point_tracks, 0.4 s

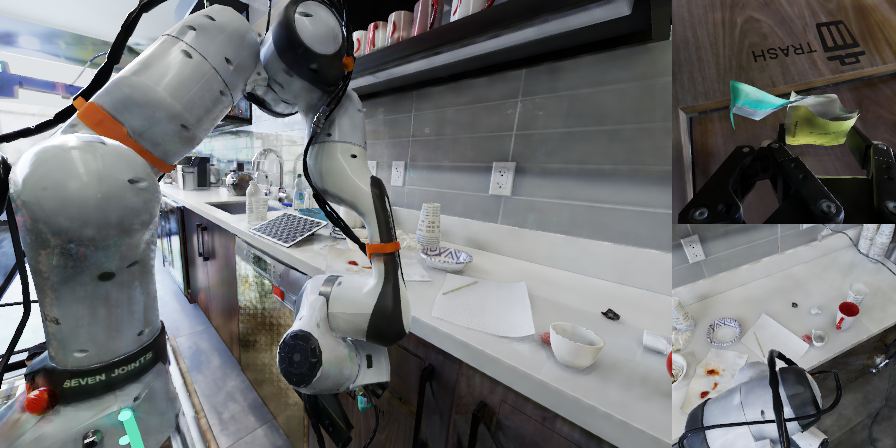R 76 339 639, 37 47 80, -68 -45 58, 58. Camera 289, 3 -98 -21
0: (351.9, 366.2, 0.542)
1: (381.3, 381.9, 0.616)
2: (356.3, 356.5, 0.661)

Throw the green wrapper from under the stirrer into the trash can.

0: (363.8, 363.8, 0.595)
1: (391.2, 369.7, 0.676)
2: (369.9, 350.3, 0.714)
